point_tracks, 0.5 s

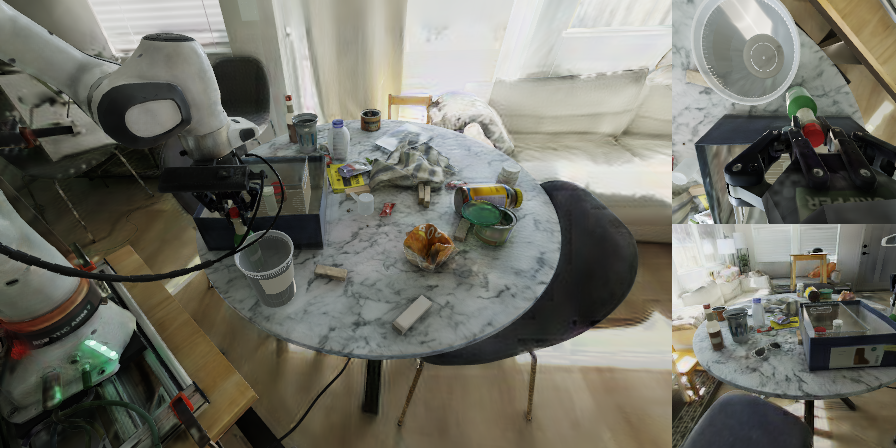R -212 -9 657, 6 73 68, -100 2 6, 25. Camera 576, -6 -73 -68
0: (220.2, 172.7, 0.576)
1: (247.9, 219.4, 0.656)
2: (227.7, 219.9, 0.659)

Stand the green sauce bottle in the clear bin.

0: (211.0, 148.4, 0.541)
1: (235.6, 201.0, 0.622)
2: (226.1, 201.3, 0.624)
